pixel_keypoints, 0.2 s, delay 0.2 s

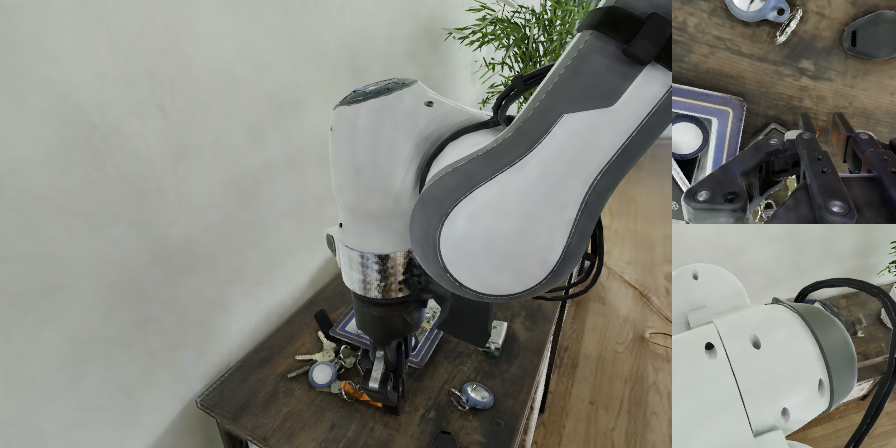R 68 201 485, 10 90 43, -37 44 -82, 20. Camera 427, -8 -89 -45

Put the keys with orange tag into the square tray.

R555649511562746517553791511
